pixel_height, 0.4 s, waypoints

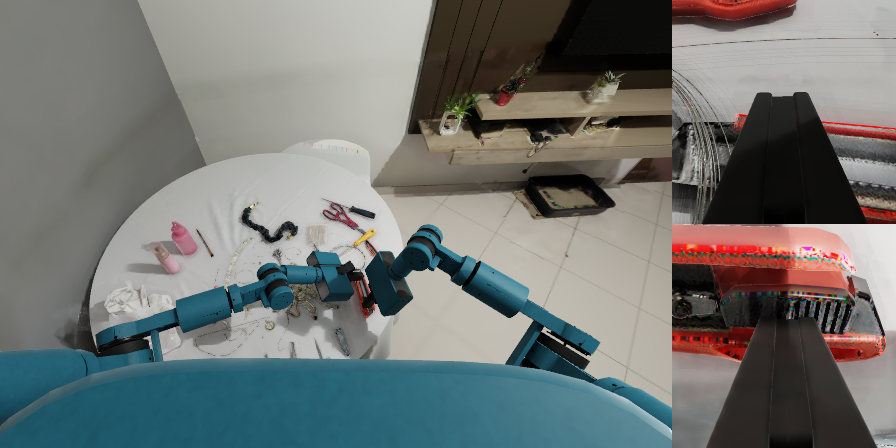R 94 773 358, -37 92 -9, 26 1 -97, 0. L 73 775 446, 77 56 30, 36 1 -93, 0. Base. Head 0 50. Camera 803, 0 76 64, 100 -1 0

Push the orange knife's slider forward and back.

R368306032498500499500 L358278029499501502500 B500500500
